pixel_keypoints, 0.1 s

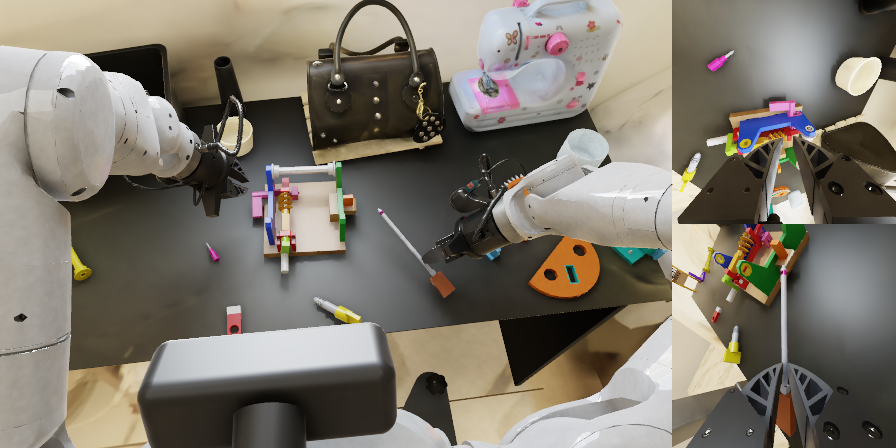R 165 65 890, -65 40 65, 61 -23 76, 6. L -164 -70 889, 37 19 91, -8 -97 23, 22. Camera 856, 0 -51 -86

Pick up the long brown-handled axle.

R641506540582554524587553519 L365410500407426499407456501
